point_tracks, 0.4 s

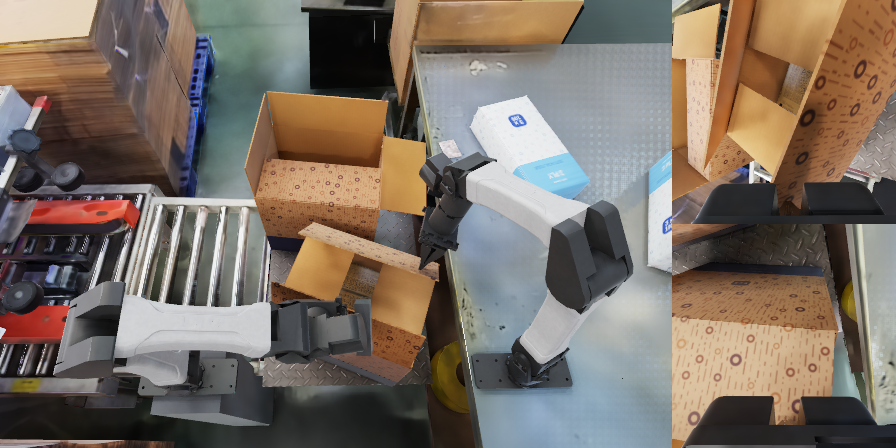R 187 89 864, -23 65 73, 93 37 -4, 0. L -60 166 800, 18 -11 98, 5 99 11, 0. Camera 1212, 0 -48 -88
0: (445.4, 229.9, 0.777)
1: (417.6, 263.1, 0.865)
2: (426.2, 266.5, 0.864)
10: (288.5, 328.1, 0.683)
11: (306.3, 310.9, 0.801)
12: (305.8, 301.3, 0.799)

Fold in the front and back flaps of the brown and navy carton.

0: (436.5, 257.9, 0.781)
1: (410.1, 283.0, 0.877)
2: (418.5, 286.4, 0.876)
10: (295.0, 292.8, 0.729)
11: (310.4, 291.0, 0.846)
12: (309.1, 281.7, 0.848)
